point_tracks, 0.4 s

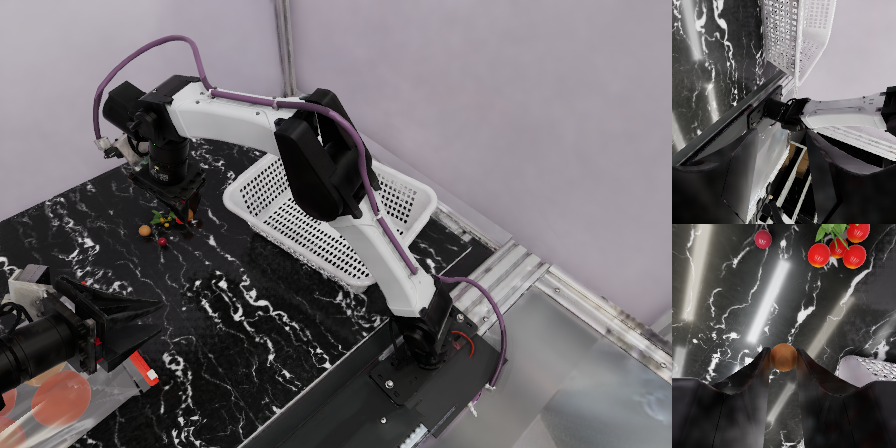R -276 -24 783, -33 49 81, 40 -70 59, 20. L -247 121 564, 53 -29 80, 24 -85 -47, 40. Camera 698, 0 -64 -77
0: (187.8, 172.2, 0.686)
1: (177.7, 218.6, 0.771)
2: (191.0, 203.7, 0.795)
10: (50.9, 367.4, 0.468)
11: (148.6, 298.8, 0.550)
12: (147.0, 333.4, 0.578)

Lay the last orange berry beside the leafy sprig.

0: (176.8, 187.1, 0.734)
1: (172.0, 226.5, 0.824)
2: (179.9, 217.4, 0.838)
10: (50.8, 367.5, 0.468)
11: (148.6, 298.9, 0.550)
12: (146.9, 333.6, 0.578)
